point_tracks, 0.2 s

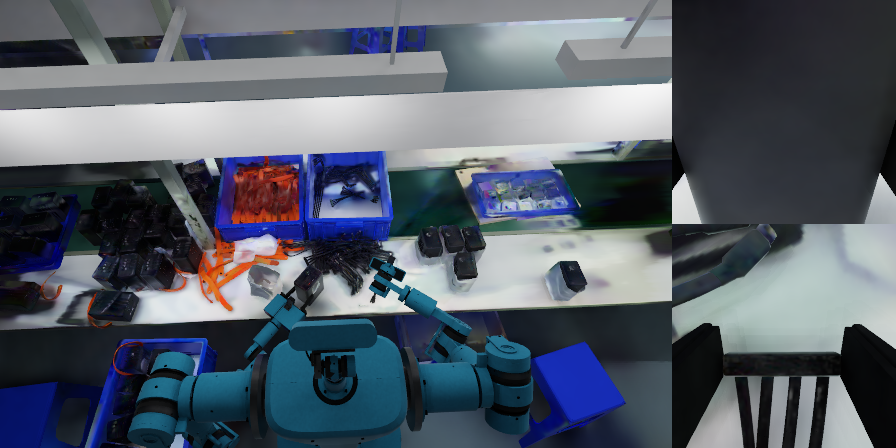R 220 193 1619, 12 10 99, 90 42 -15, 51. L -130 274 1506, 61 -65 44, 79 50 -35, 70. Camera 1470, -2 -56 -83
0: (387.3, 269.3, 1.500)
1: (379.5, 265.2, 1.624)
2: (394.5, 272.3, 1.613)
10: (283.4, 315.0, 1.453)
11: (312.2, 298.6, 1.490)
12: (295.2, 285.9, 1.522)

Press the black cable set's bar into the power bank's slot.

0: (387.3, 269.3, 1.490)
1: (380.7, 265.8, 1.613)
2: (393.2, 271.7, 1.604)
10: (283.3, 314.6, 1.449)
11: (309.3, 296.1, 1.491)
12: (297.9, 287.6, 1.513)
